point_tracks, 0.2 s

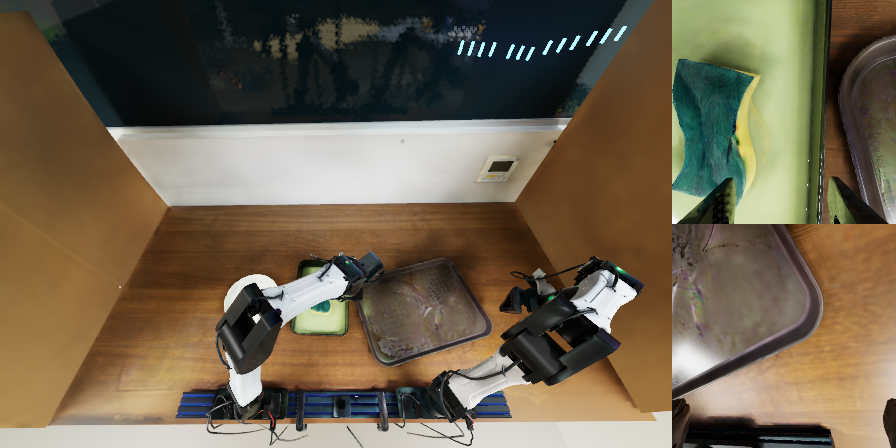R 504 252 715, -26 53 81, 91 42 2, 91. L 19 212 820, -9 33 94, 100 7 7, 44. Camera 879, -2 -63 -78
0: (559.7, 302.9, 0.618)
1: (500.2, 307.0, 0.714)
2: (536.0, 323.4, 0.716)
10: (347.0, 286.8, 0.707)
11: (352.1, 291.3, 0.822)
12: (332.1, 290.4, 0.818)

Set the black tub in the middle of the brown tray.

0: (560.8, 302.9, 0.615)
1: (500.7, 306.6, 0.711)
2: (537.2, 323.1, 0.714)
10: (361.1, 287.4, 0.702)
11: (361.2, 291.9, 0.817)
12: (343.9, 290.0, 0.811)
